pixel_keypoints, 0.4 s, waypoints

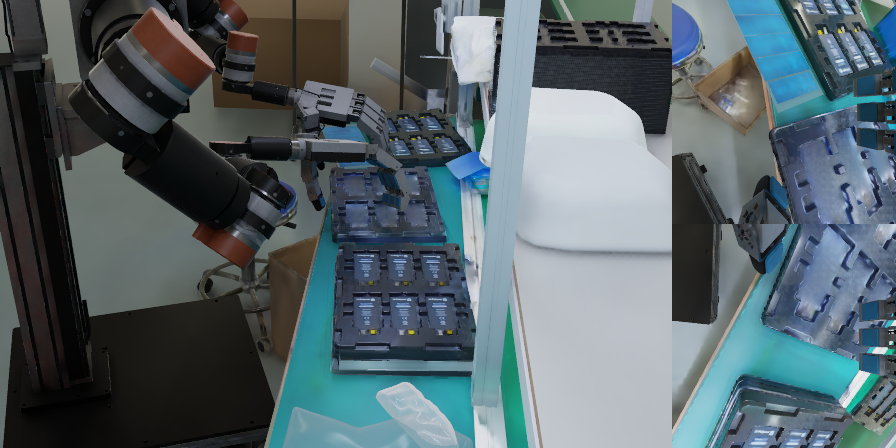R 16 -43 1795, 2 97 25, -97 -4 23, 112, tips -101 -41 148, -143 -174 141, -115 -192 139, -87 -210 136. L 7 -156 2016, 0 75 66, 94 -23 26, 108, tips -103 46 145, -136 172 142, -107 190 140, -75 199 139. Base. Camera 872, 0 -88 -47

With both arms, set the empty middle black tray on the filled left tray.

R508391502538477502479474502t500498499i504506502m504506502r504506502 L503344502530397502477416502t500500500i500500500m500500500r500500500 B500500500
